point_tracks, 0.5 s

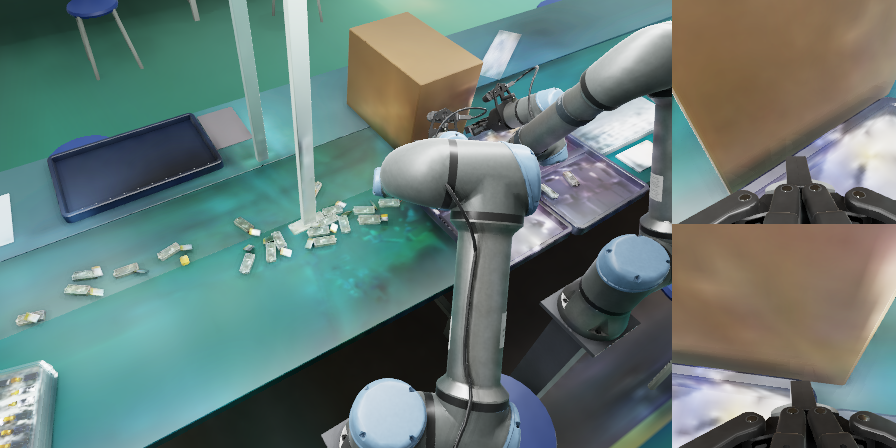R 423 -301 1426, -46 4 89, 77 -48 42, 0. L 292 -242 1372, 3 -20 98, 100 4 -2, 0. Camera 956, 0 -65 -76
0: (498.1, 120.3, 1.320)
1: (466.7, 130.7, 1.422)
2: (470.8, 128.2, 1.430)
10: (438.9, 146.1, 1.254)
11: (434.7, 145.2, 1.371)
12: (428.0, 145.0, 1.372)

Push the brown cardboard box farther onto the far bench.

0: (491.6, 121.4, 1.344)
1: (461.2, 131.4, 1.446)
2: (465.2, 129.0, 1.455)
10: (433.2, 147.9, 1.282)
11: (429.5, 146.9, 1.399)
12: (423.0, 146.7, 1.400)
